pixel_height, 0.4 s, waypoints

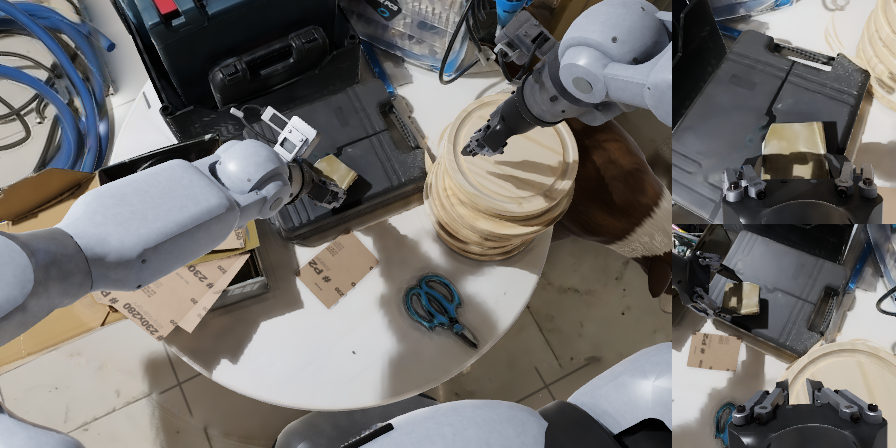R 194 775 387, -26 96 13, 64 7 76, 20. L -16 930 404, 32 87 37, 76 0 -65, 72. Camera 1021, 0 94 33, 100 0 0

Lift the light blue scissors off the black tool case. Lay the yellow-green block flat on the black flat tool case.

R473189239492503489515 L328173074501499500458
